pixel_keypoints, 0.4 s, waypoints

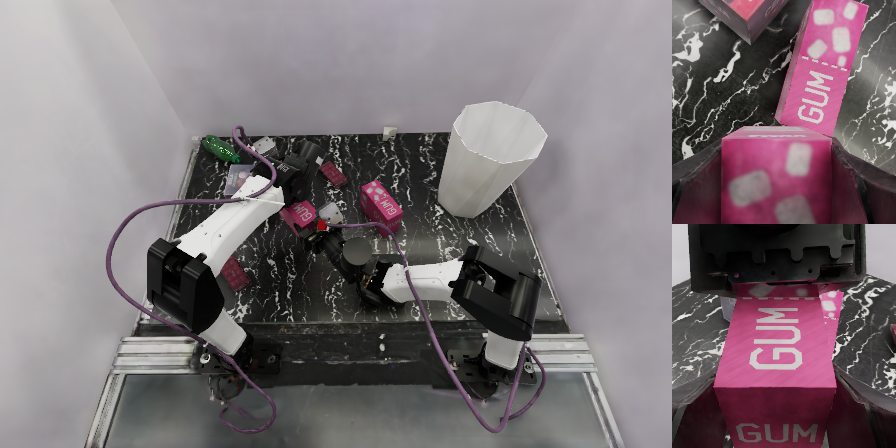R -72 -11 761, -62 -71 33, 78 -55 28, 54. L -136 -78 807, -40 -18 90, 78 -59 23, 55. Camera 850, -2 -51 -86

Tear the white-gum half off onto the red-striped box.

R515570473477518481489507467 L451447525446438518436448530
